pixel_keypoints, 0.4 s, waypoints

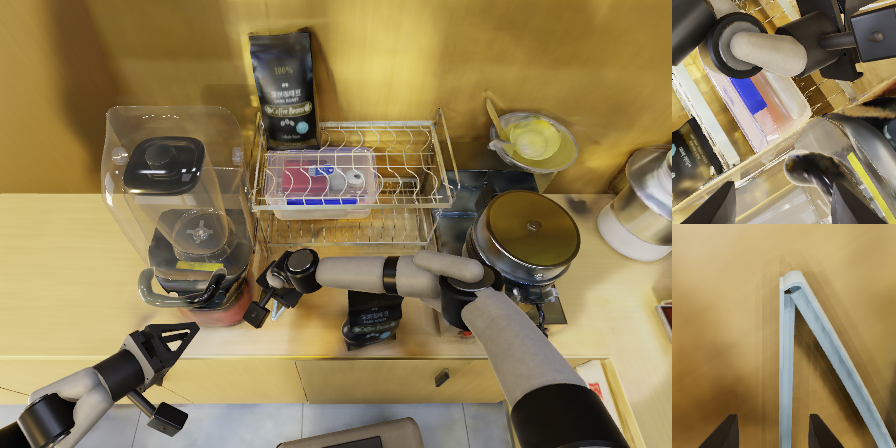R -115 174 920, -1 54 84, -83 -48 30, 26. L -234 174 620, 56 -29 78, -55 58 61, 35. Base. Camera 916, 1 -54 -84

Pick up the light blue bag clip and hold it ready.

R448586539459624536447610533 L277732500346675502358652498 B500500500
